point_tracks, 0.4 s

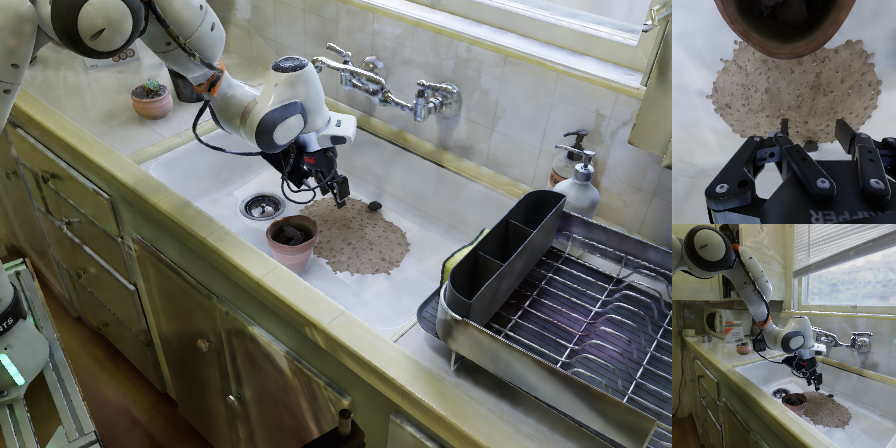R -6 -59 1348, 22 67 71, -57 -50 65, 53. Camera 918, 0 -78 -63
0: (319.7, 156.4, 1.263)
1: (342.7, 205.2, 1.324)
2: (323.8, 189.5, 1.372)

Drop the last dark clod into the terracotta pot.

0: (355.9, 160.8, 1.346)
1: (380.9, 198.2, 1.423)
2: (357.7, 185.6, 1.462)
